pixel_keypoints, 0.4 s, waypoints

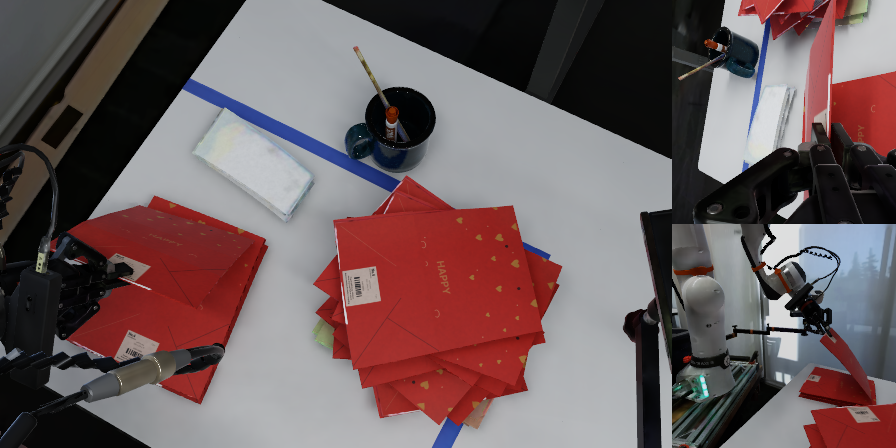R -261 62 1100, 67 -14 73, -22 90 37, 10. Camera 1251, 0 -40 -91

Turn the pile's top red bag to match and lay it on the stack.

R198684544285641543283661540
